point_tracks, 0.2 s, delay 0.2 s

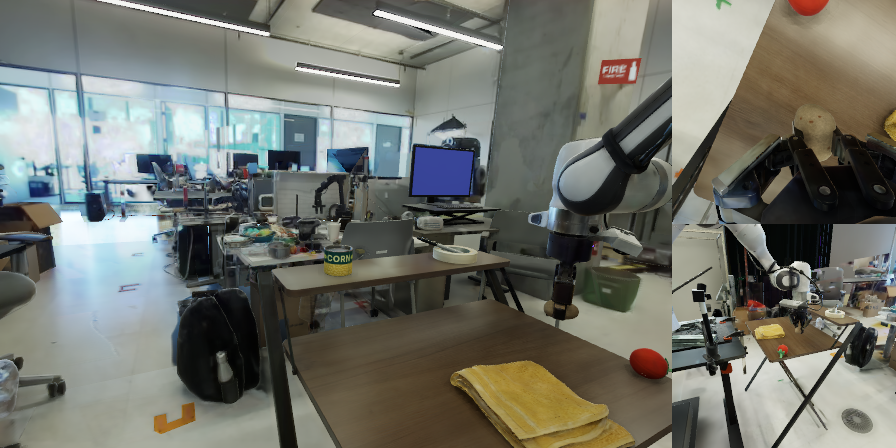R 467 181 683, -2 98 17, -59 13 -80, 30. Camera 367, 4 -98 -18
0: (568.0, 255.2, 0.662)
1: (560.1, 306.9, 0.703)
2: (559.1, 315.0, 0.663)

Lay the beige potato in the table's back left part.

0: (568.0, 255.9, 0.662)
1: (559.7, 309.9, 0.691)
2: (559.3, 313.2, 0.675)
